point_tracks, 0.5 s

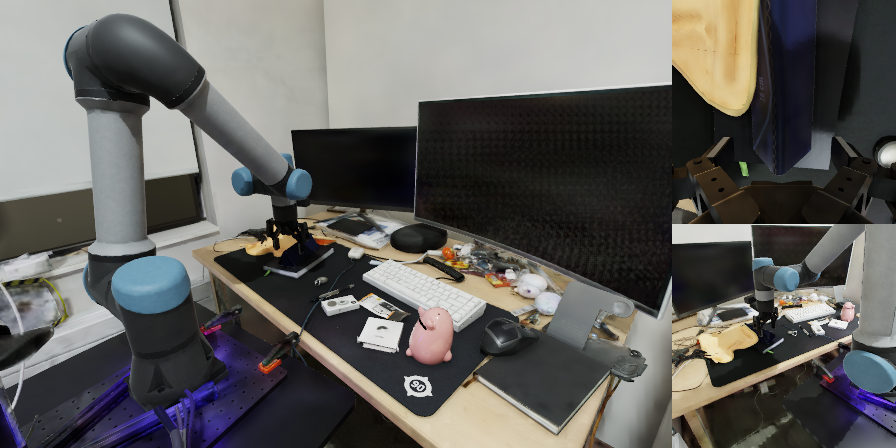R -151 83 1045, 4 94 32, 90 10 -42, 85. Camera 487, -4 -94 -33
0: (285.4, 214.0, 1.006)
1: (275.5, 247.6, 1.066)
2: (303.1, 252.0, 1.023)

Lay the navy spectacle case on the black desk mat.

0: (285.8, 224.6, 1.013)
1: (276.0, 257.2, 1.075)
2: (303.3, 262.1, 1.030)
